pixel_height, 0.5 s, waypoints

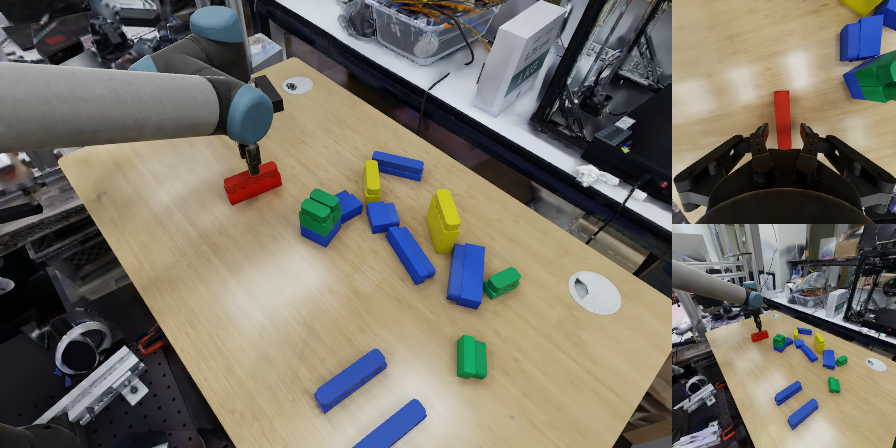R -187 573 619, 0 100 0, 45 0 -89, 51. Camera 671, 0 79 61, 100 0 0

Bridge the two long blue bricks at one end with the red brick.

R253181034500493500499
